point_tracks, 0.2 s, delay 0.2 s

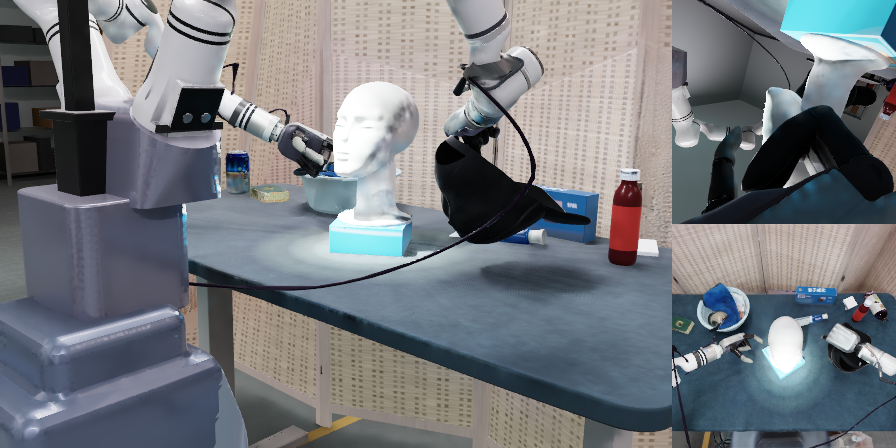R 239 -91 1235, 8 89 44, -27 -40 87, 1, tips -5 98 108, -18 107 143, -24 77 90, -37 79 78, -57 77 76. L -25 -136 1428, 40 23 -89, 86 23 45, 91, tips 8 75 140, 18 153 150, 24 78 82, 34 88 69, 51 86 60. Camera 333, 0 -98 -21
0: (473.6, 105.0, 1.182)
1: (475.9, 173.7, 1.226)
2: (470.7, 169.7, 1.244)
3: (-0.005, 0.098, 0.108)
4: (-0.018, 0.107, 0.143)
5: (-0.024, 0.077, 0.090)
6: (-0.037, 0.079, 0.078)
7: (-0.057, 0.077, 0.076)
10: (302.2, 148.5, 1.535)
11: (347.1, 164.0, 1.453)
12: (299.3, 149.1, 1.403)
13: (0.008, 0.075, 0.140)
14: (0.018, 0.153, 0.150)
15: (0.024, 0.078, 0.082)
16: (0.034, 0.088, 0.069)
17: (0.051, 0.086, 0.060)

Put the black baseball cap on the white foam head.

0: (477.2, 93.6, 1.142)
1: (496.9, 159.4, 1.191)
2: (490.8, 155.9, 1.208)
4: (-0.018, 0.108, 0.143)
10: (286.2, 146.6, 1.512)
11: (327.9, 161.1, 1.428)
12: (291.1, 136.5, 1.384)
13: (0.008, 0.079, 0.137)
14: (0.020, 0.146, 0.151)
